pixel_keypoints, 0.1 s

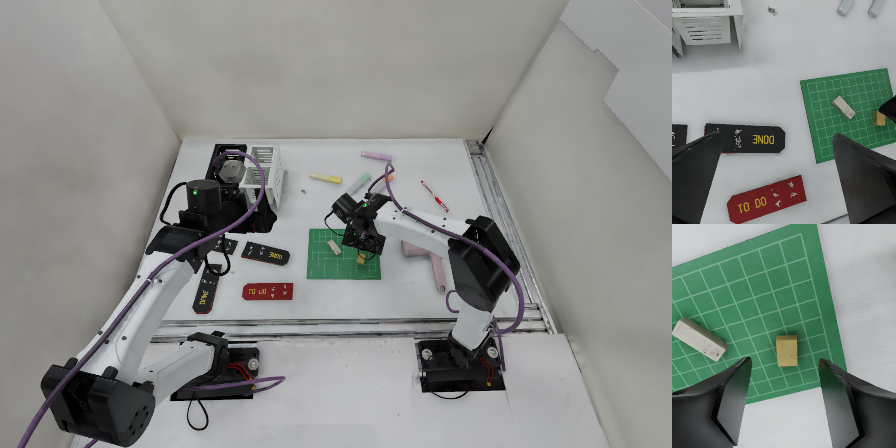R 79 64 883, 12 14 98, 95 26 -16, 55. L -198 -23 755, 30 -36 88, 95 5 -31, 88. Camera 852, 0 -52 -85

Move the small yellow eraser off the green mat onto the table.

R525541531516541525538547529 L391515500
